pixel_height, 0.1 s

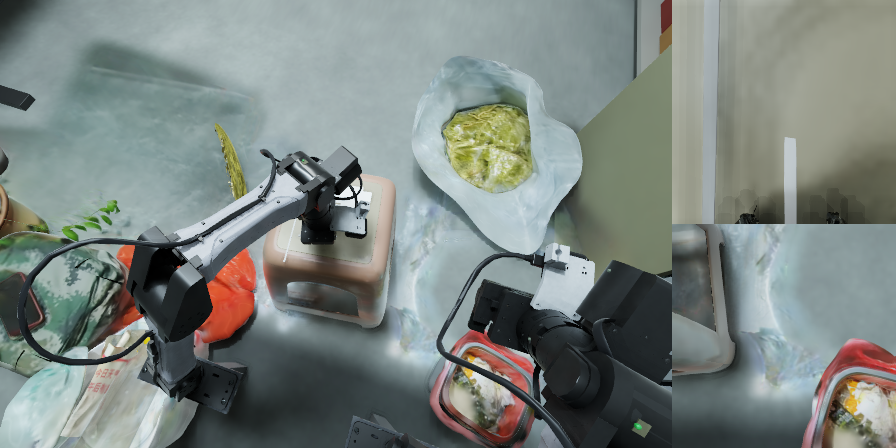R 252 488 73, 15 88 46, 95 0 -31, 94. L -28 703 261, 8 100 -2, -3 -1 -100, 22. Camera 1199, 0 93 38, 100 0 0

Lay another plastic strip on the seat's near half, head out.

R514305711500500500500 L321237486500498501495
